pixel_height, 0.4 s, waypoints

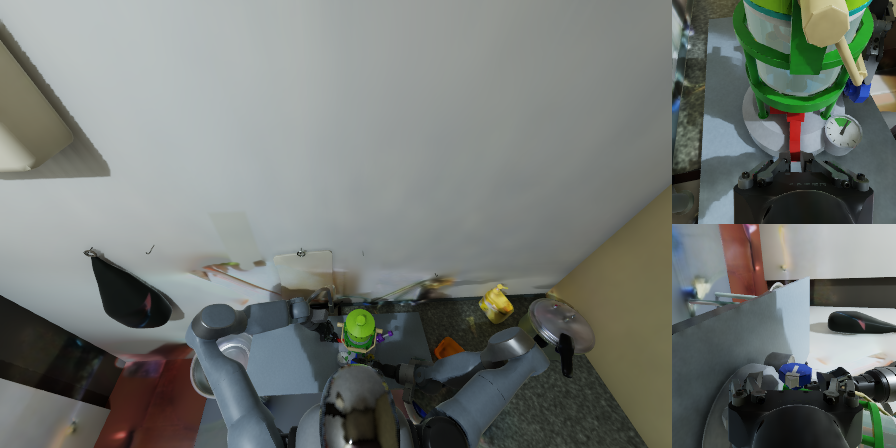R 81 1199 340, -88 36 30, -36 -93 6, 71. L 1 1220 443, 53 84 -9, -15 -1 -99, 14. Camera 1313, 0 72 70, 100 1 0

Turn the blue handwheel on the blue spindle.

R356363121495500466501 L337341091500500501497
